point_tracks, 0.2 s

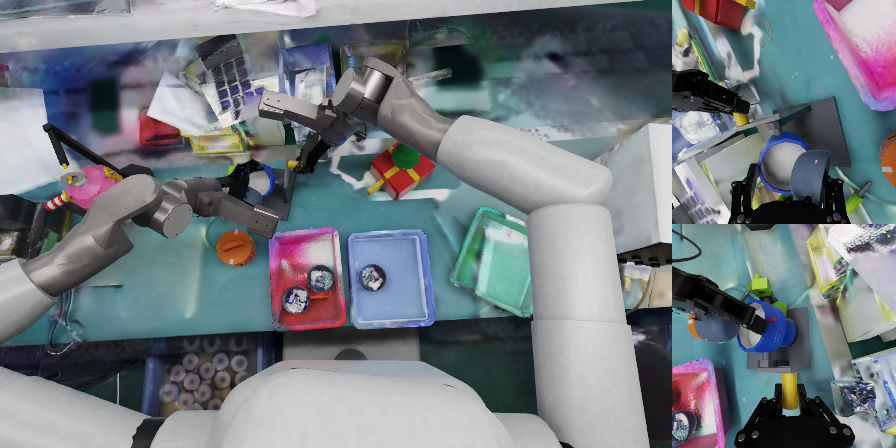R -81 -131 804, -49 30 82, 16 -89 43, 18. L -179 -86 784, 34 -21 92, -35 88 33, 69. Camera 855, -4 -27 -96
0: (324.5, 137.8, 0.706)
1: (297.7, 171.9, 0.796)
2: (301.1, 157.8, 0.812)
10: (217.9, 190.8, 0.674)
11: (247.8, 202.6, 0.799)
12: (259.3, 164.9, 0.770)

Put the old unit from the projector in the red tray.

0: (324.5, 137.8, 0.706)
1: (298.5, 168.5, 0.800)
2: (300.3, 161.1, 0.809)
10: (208.8, 194.9, 0.643)
11: (241.8, 206.5, 0.768)
12: (253.7, 167.2, 0.738)
